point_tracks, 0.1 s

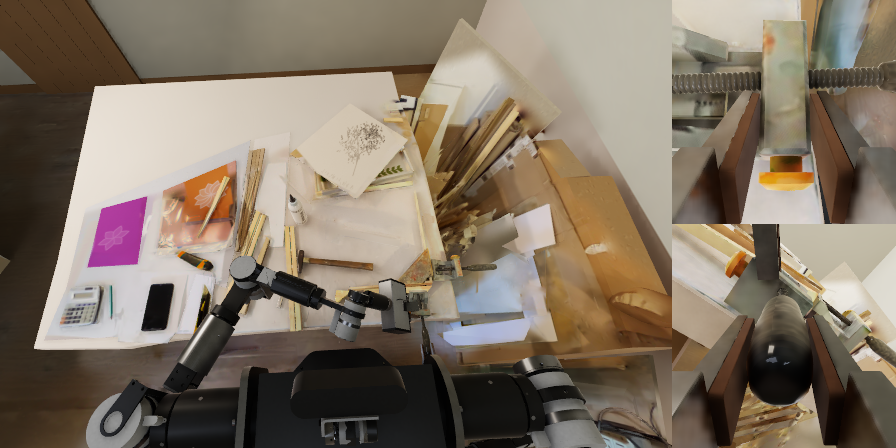R 278 377 923, -5 -88 48, 78 -33 -53, 21. L 251 280 963, 66 34 67, 1 89 -46, 20. Camera 1038, -2 -46 -89
0: (435.6, 393.5, 0.865)
1: (421.3, 349.0, 0.934)
2: (433.9, 347.5, 0.912)
10: (394.9, 306.6, 0.882)
11: (416.0, 318.9, 0.954)
12: (414.3, 306.1, 0.972)

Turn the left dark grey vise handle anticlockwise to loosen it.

0: (435.6, 393.5, 0.865)
1: (418.7, 349.5, 0.940)
2: (436.6, 347.1, 0.908)
10: (394.9, 306.6, 0.882)
11: (415.6, 316.7, 0.957)
12: (414.5, 308.0, 0.969)
